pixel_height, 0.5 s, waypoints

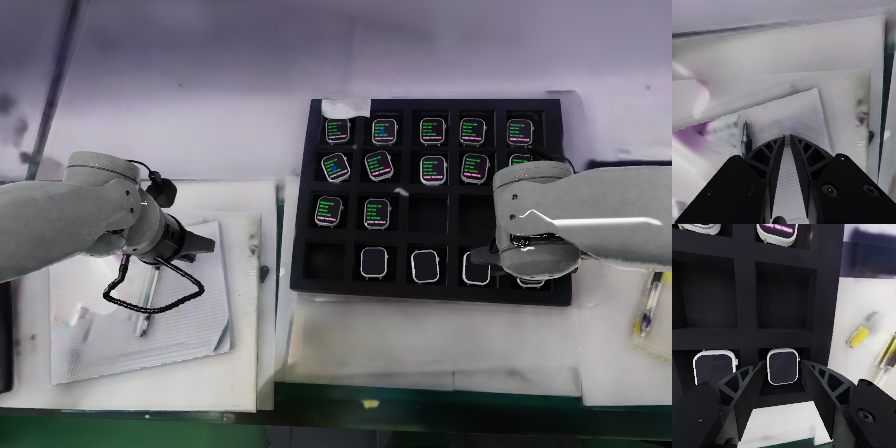R 158 821 146, 16 99 0, 99 -16 -1, 42. L -342 829 184, 0 100 -1, 99 0 -13, 16. Camera 846, -13 96 26, 99 14 0

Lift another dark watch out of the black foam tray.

R535266063500500501501 L176249059500500500501
